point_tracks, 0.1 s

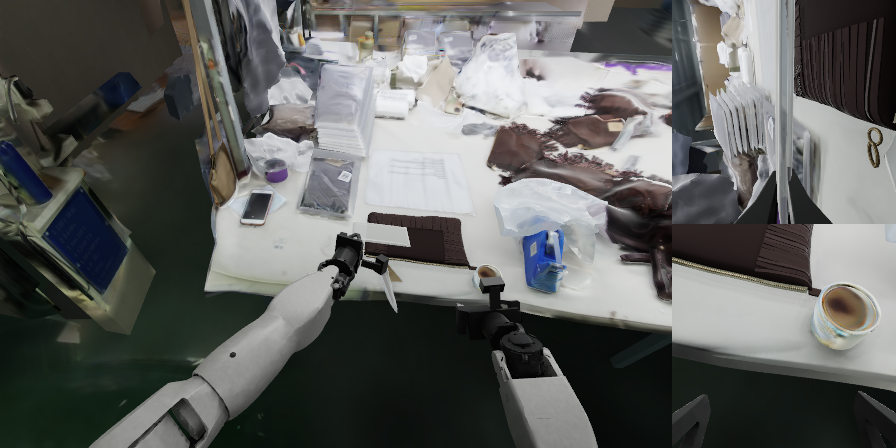R 340 196 793, 5 -20 98, 99 -11 -7, 89. L 57 36 911, 33 -47 82, -10 85 52, 5. Base. Camera 804, 0 -66 -75
0: (500.0, 332.2, 0.675)
1: (455.0, 308.2, 0.797)
2: (501.8, 304.1, 0.789)
10: (343.1, 261.8, 0.812)
11: (356.2, 241.0, 0.917)
12: (357.5, 233.4, 0.904)
base: (0.000, 0.000, 0.000)

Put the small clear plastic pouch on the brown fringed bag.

0: (500.1, 332.3, 0.675)
1: (455.0, 308.2, 0.797)
2: (501.8, 304.1, 0.789)
10: (360.0, 256.5, 0.822)
11: (371.7, 236.4, 0.926)
12: (372.9, 230.4, 0.916)
